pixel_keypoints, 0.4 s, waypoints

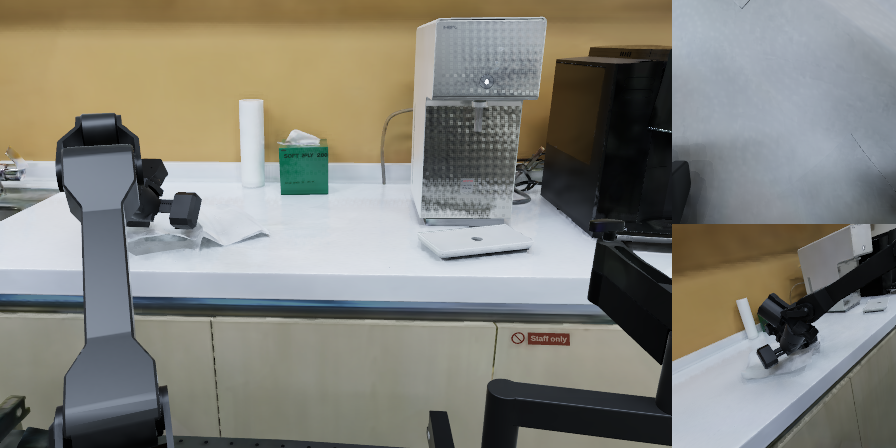R -319 0 1029, 19 37 91, 97 4 -22, 86. Camera 344, 0 -95 -31

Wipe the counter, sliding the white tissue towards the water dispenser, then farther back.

R298456495307493495357496496
